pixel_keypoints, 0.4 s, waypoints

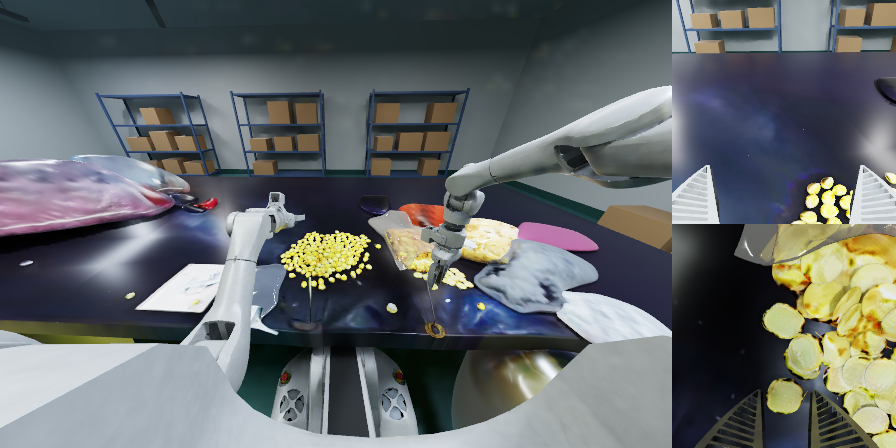R 378 221 719, 1 88 47, 88 -24 42, 39. L -210 -32 851, 0 -9 100, 100 1 0, 119. Base. Camera 566, -1 -88 -48

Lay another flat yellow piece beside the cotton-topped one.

R606551504594591507602585500 L446492500 B500500500
